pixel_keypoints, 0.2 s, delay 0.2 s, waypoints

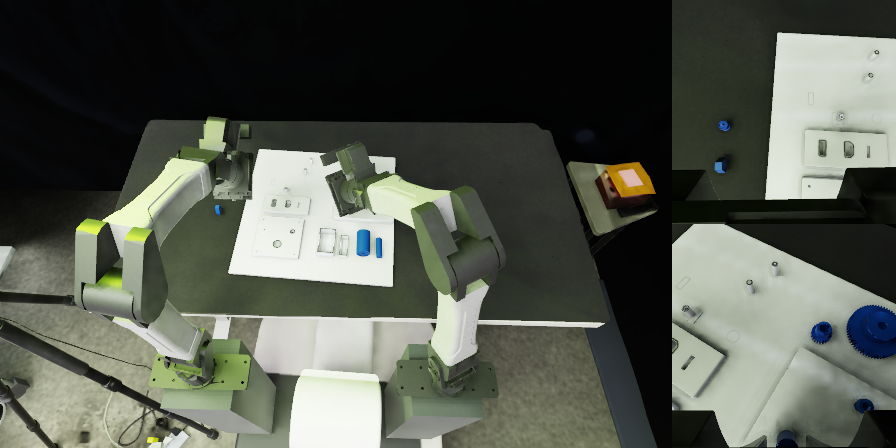R 28 -42 1009, -27 -8 96, 90 -38 22, 32. L -218 -60 939, 2 -3 100, 100 2 -2, 31. Camera 878, -1 -52 -85

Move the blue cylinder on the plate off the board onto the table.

R527476503503479503522468503 L391457501416461501397461501
